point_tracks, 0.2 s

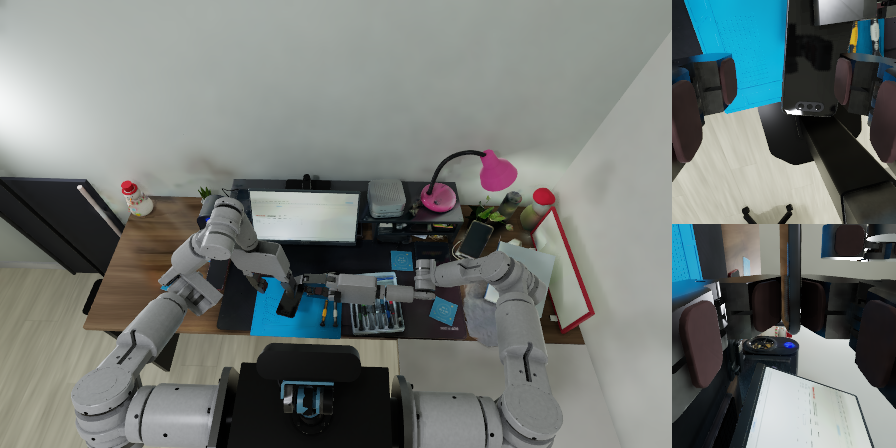R -145 209 1296, -99 -7 9, -3 -58 -81, 16. L -189 216 1225, 12 56 82, 96 15 -24, 91. Camera 1334, 1 -57 -82
0: (328.6, 287.7, 1.285)
1: (294.7, 287.0, 1.310)
2: (293.5, 282.3, 1.281)
10: (268.2, 273.5, 1.127)
11: (293.8, 293.7, 1.212)
12: (262.4, 287.0, 1.239)

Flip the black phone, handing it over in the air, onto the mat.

0: (329.1, 287.6, 1.286)
1: (295.3, 286.7, 1.312)
2: (294.0, 282.0, 1.283)
10: (270.3, 274.4, 1.129)
11: (296.8, 294.6, 1.213)
12: (264.1, 287.7, 1.242)
